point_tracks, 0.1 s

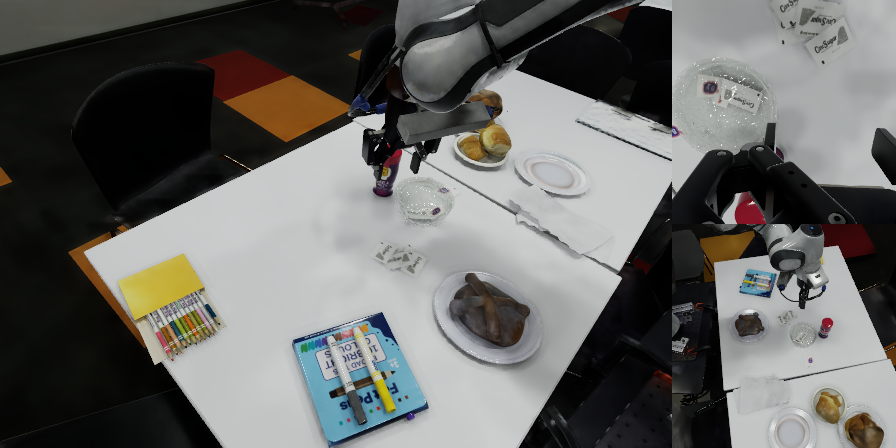R 110 -94 745, -6 67 74, -94 21 -26, 73. Camera 618, 7 -70 -71
0: (408.0, 116.4, 0.657)
1: (418.1, 168.6, 0.757)
2: (372.9, 177.5, 0.733)

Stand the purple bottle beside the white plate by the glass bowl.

0: (404.0, 99.0, 0.693)
1: (414.7, 152.7, 0.792)
2: (369.7, 160.6, 0.763)
